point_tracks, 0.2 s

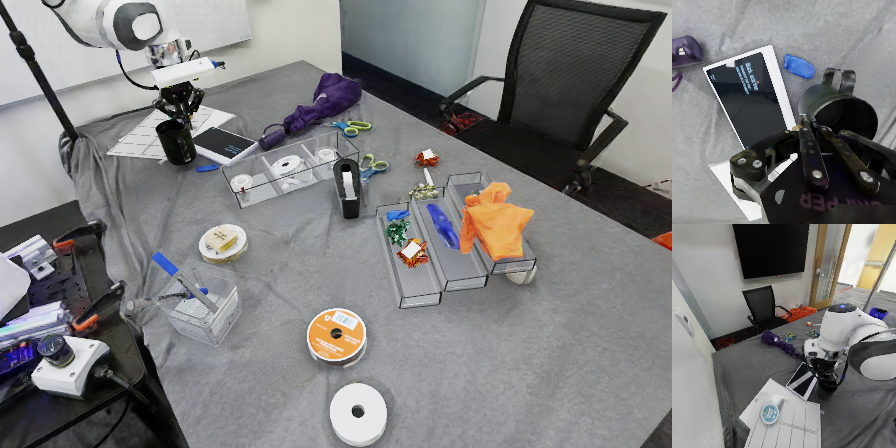R -393 -262 1055, 3 74 67, -82 41 -41, 5. Camera 613, -5 -73 -68
0: (173.2, 80.2, 0.974)
1: (191.8, 123.3, 1.060)
2: (182.6, 126.2, 1.050)

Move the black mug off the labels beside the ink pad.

0: (180.7, 81.2, 0.992)
1: (198.1, 123.7, 1.077)
2: (190.9, 126.0, 1.069)
